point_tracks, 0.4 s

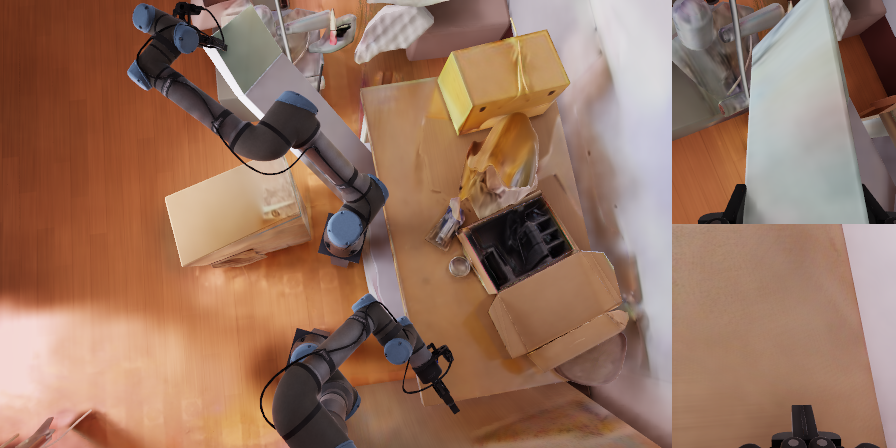R 369 574 1390, 57 82 -11, -5 -9 -99, 1. L -412 -614 1556, 46 -9 88, 87 22 -43, 70. Camera 2498, 0 -17 -98
0: (431.9, 376.0, 1.402)
1: (454.0, 408.0, 1.400)
2: (455.4, 410.1, 1.379)
10: (191.7, 37.7, 1.450)
11: (227.3, 48.0, 1.536)
12: (207.7, 46.7, 1.575)

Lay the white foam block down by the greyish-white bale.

0: (418.9, 385.5, 1.449)
1: (447.1, 409.6, 1.449)
2: (449.3, 410.6, 1.430)
10: (197.5, 61.3, 1.591)
11: (228.5, 69.1, 1.673)
12: (219.8, 70.1, 1.702)
